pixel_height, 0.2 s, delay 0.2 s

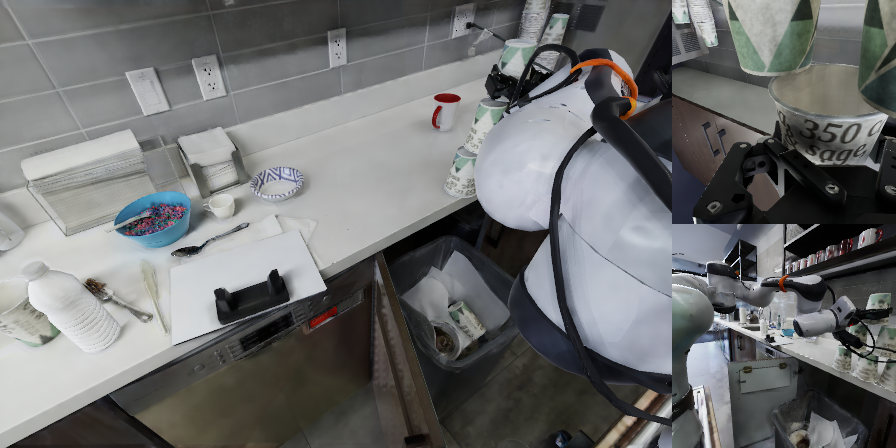R 393 249 804, 0 -22 98, -100 -3 0, 75. Camera 538, -4 66 75, 100 6 0

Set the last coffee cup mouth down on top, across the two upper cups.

R511069289500500500513
